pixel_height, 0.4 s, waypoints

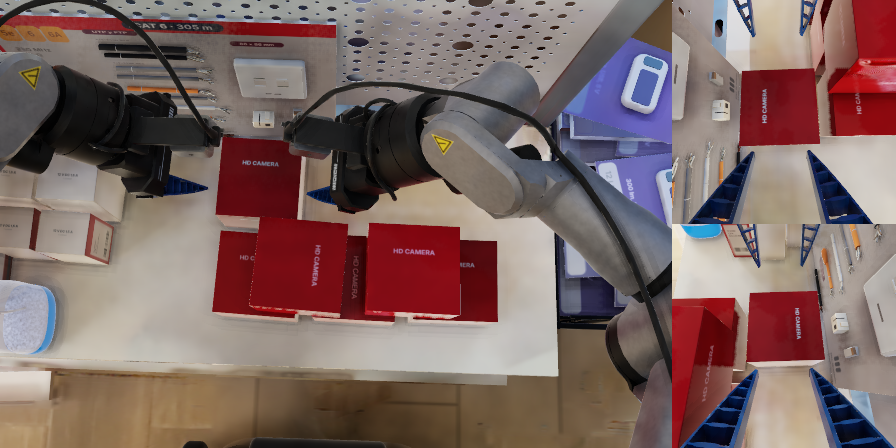R -23 852 235, -59 81 4, 7 -1 100, 51. L -174 853 244, 56 83 -3, -7 1 -100, 51. Camera 994, 0 98 19, 100 0 0

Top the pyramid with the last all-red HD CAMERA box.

R313171132499500498499 L197165131499500499499
